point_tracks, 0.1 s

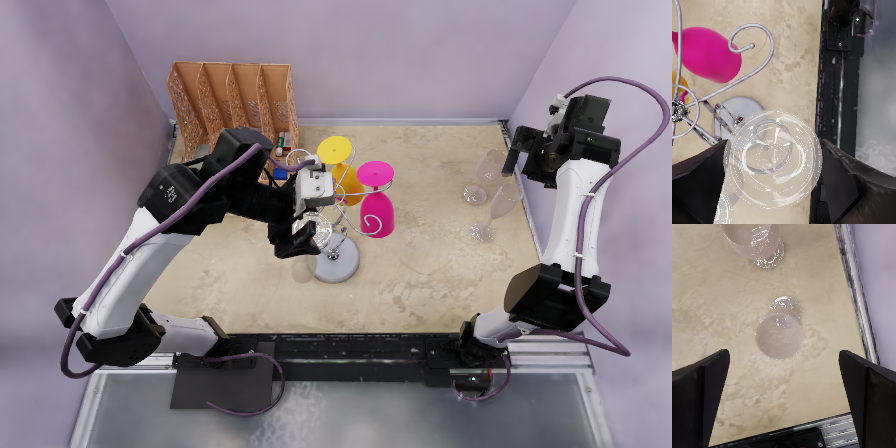R 431 -109 832, 16 -10 98, 95 29 -12, 88. L -37 10 652, 81 23 54, 8 87 -48, 70. Camera 951, 0 -49 -87
0: (549.3, 174.1, 0.714)
1: (503.5, 169.0, 0.838)
2: (552.2, 182.4, 0.825)
10: (251.8, 213.0, 0.587)
11: (316.6, 252.6, 0.630)
12: (314.0, 207.9, 0.673)

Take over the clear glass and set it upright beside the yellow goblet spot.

0: (553.3, 174.0, 0.695)
1: (499.7, 157.8, 0.805)
2: (540.2, 181.2, 0.819)
10: (250.1, 208.7, 0.591)
11: (313.8, 238.2, 0.644)
12: (312.7, 214.2, 0.668)
